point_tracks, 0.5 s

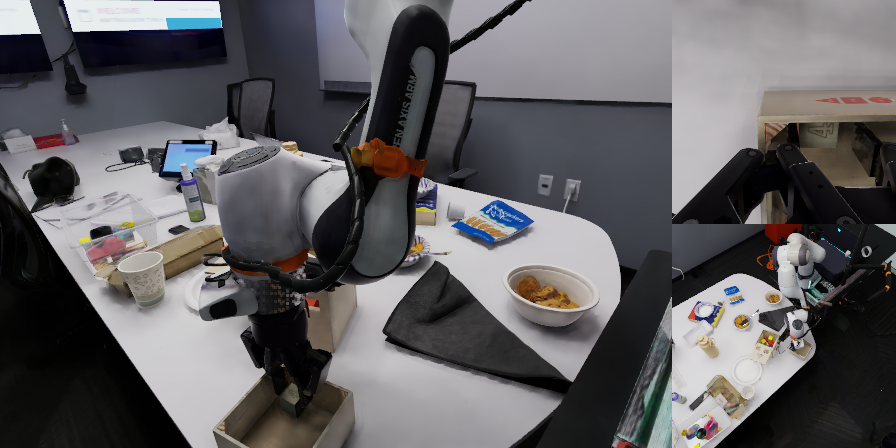R -61 239 543, 10 90 43, 84 15 -51, 44. Camera 483, -8 -90 -42
0: (280.0, 325.1, 0.491)
1: (276.3, 382.7, 0.559)
2: (311.4, 399.7, 0.526)

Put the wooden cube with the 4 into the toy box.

0: (277.4, 329.8, 0.494)
1: (274.0, 386.3, 0.562)
2: (308.4, 404.1, 0.529)
